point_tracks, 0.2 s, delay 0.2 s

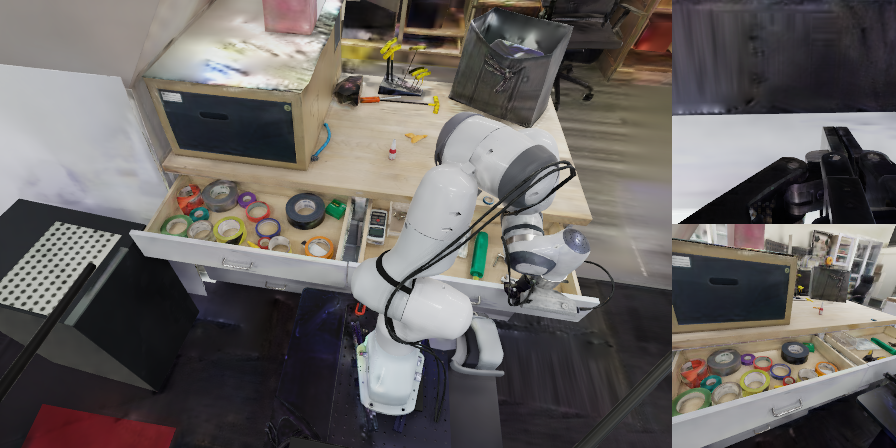R 550 234 1142, -2 58 81, -98 -16 8, 0. Camera 973, 0 -63 -77
0: (533.6, 282.9, 1.044)
1: (519.1, 301.2, 1.141)
2: (512.4, 300.1, 1.143)

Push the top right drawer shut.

0: (537.0, 282.6, 1.047)
1: (523.5, 301.4, 1.143)
2: (516.7, 300.4, 1.145)
